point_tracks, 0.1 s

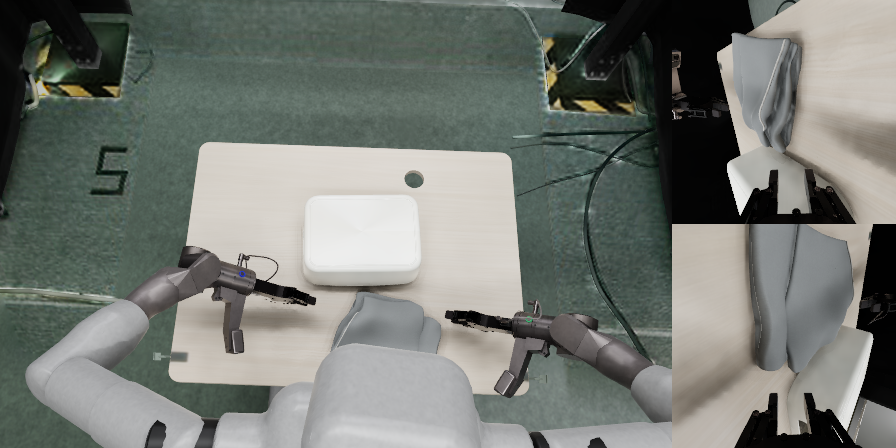R 259 205 1230, -78 -4 62, -55 -40 -73, 26. L -65 169 1229, 82 31 47, -54 16 83, 26. Camera 1286, 0 -35 -94
0: (507.2, 326.0, 1.155)
1: (458.2, 320.4, 1.247)
2: (449.8, 314.6, 1.213)
10: (257.9, 286.9, 1.172)
11: (301.4, 301.4, 1.248)
12: (311.8, 300.4, 1.210)

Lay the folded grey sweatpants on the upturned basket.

0: (509.4, 343.6, 1.143)
1: (460.8, 337.8, 1.236)
2: (451.7, 331.8, 1.204)
10: (267.1, 291.2, 1.166)
11: (309.3, 307.7, 1.242)
12: (320.1, 307.2, 1.204)
